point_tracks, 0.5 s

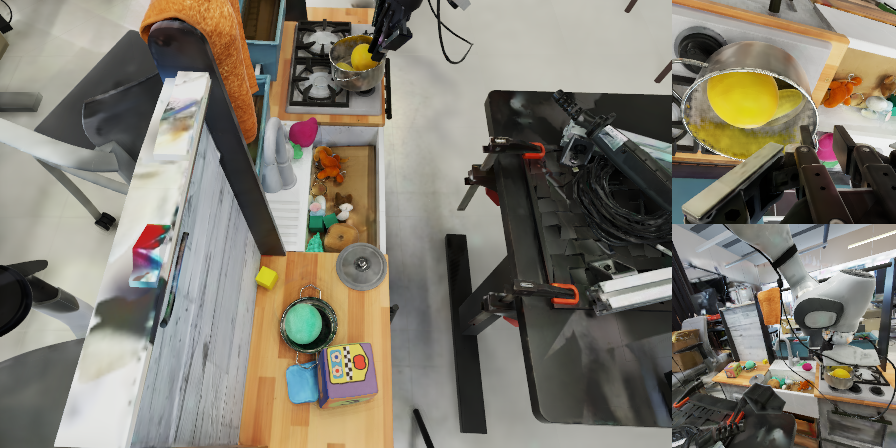R 84 -355 887, -36 58 73, 24 82 -53, 24. Camera 775, 0 -45 -89
0: (404.4, -4.6, 0.799)
1: (373.7, 45.5, 0.898)
2: (379.7, 58.2, 0.875)

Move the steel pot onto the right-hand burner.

0: (404.2, -3.4, 0.800)
1: (373.7, 46.4, 0.900)
2: (379.8, 59.2, 0.877)
